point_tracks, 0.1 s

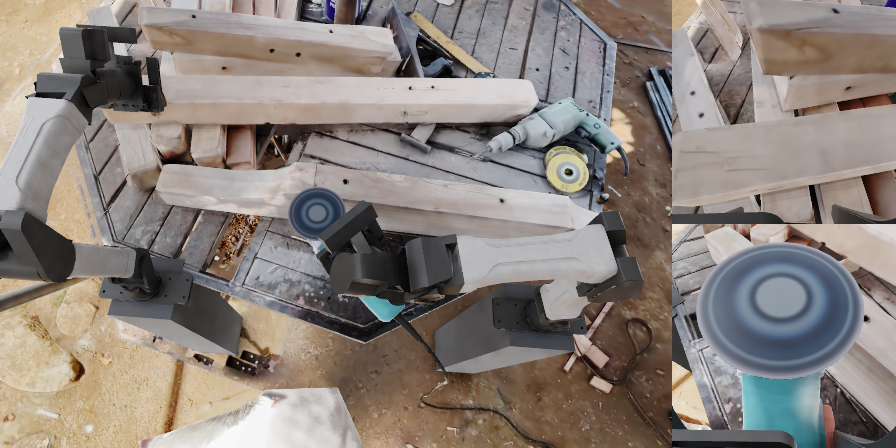R 27 70 761, -45 -28 85, 77 -61 21, 65. L -402 -257 861, 3 -40 91, 100 7 0, 74. Camera 901, 1 -41 -91
0: (386.4, 287.5, 0.660)
1: (333.0, 275.7, 0.752)
2: (367.5, 247.2, 0.770)
10: (115.8, 111.1, 0.751)
11: (167.8, 103.9, 0.861)
12: (123.5, 101.0, 0.861)

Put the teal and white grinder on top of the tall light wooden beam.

0: (402.3, 247.3, 0.624)
1: (343.6, 240.2, 0.708)
2: (359.2, 221.5, 0.723)
10: (115.9, 111.2, 0.751)
11: (167.9, 104.1, 0.861)
12: (123.5, 101.1, 0.861)
